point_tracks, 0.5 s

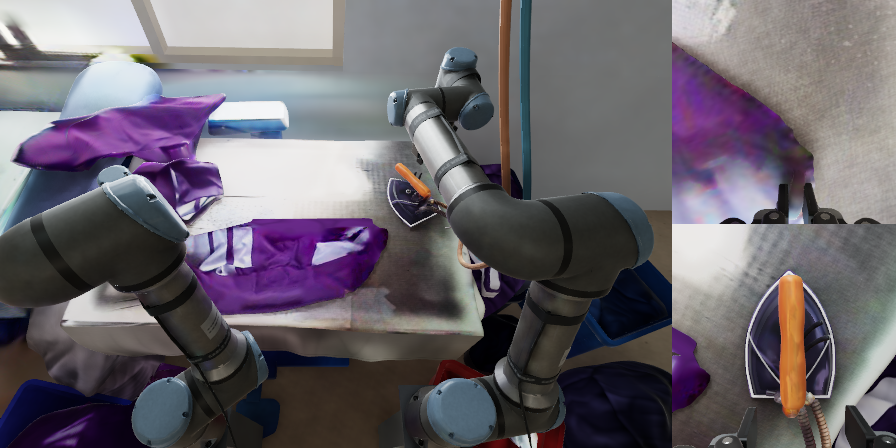R 277 -201 1056, -2 56 83, 86 -41 30, 62. L -542 65 1102, -2 56 83, -97 -20 11, 13. Camera 992, 2 -56 -83
0: (438.3, 125.7, 0.957)
1: (417.2, 162.2, 1.044)
2: (438.5, 152.5, 1.068)
10: (147.5, 223.0, 1.003)
11: (158.7, 243.6, 1.104)
12: (168.4, 245.7, 1.101)

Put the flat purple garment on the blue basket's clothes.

0: (438.3, 125.6, 0.957)
1: (417.2, 162.2, 1.044)
2: (438.5, 152.5, 1.068)
10: (78.9, 209.6, 0.853)
11: (101.2, 235.6, 0.953)
12: (108.2, 236.5, 0.952)
